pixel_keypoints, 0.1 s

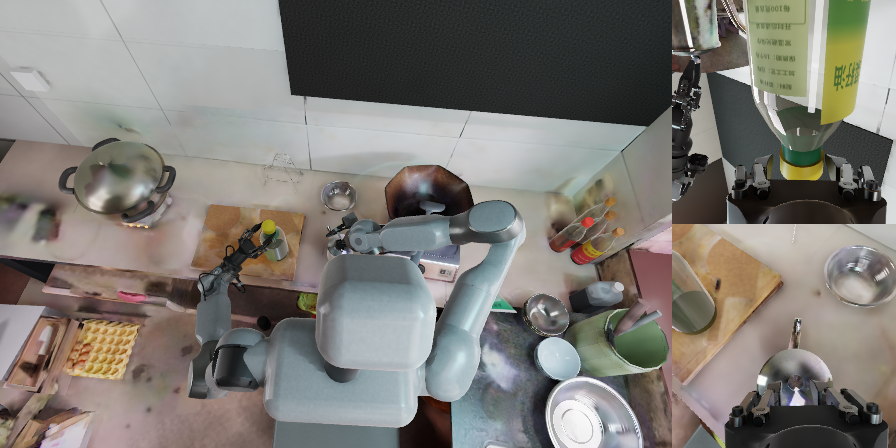R 19 68 1331, -23 12 97, 84 -48 26, 34. L -239 16 1287, 72 -69 -5, -63 -68 37, 61. Camera 1368, 0 -47 -88

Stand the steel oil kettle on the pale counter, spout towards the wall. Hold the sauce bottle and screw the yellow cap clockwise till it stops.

R514524499498534498512521500 L409541500426493501440520498
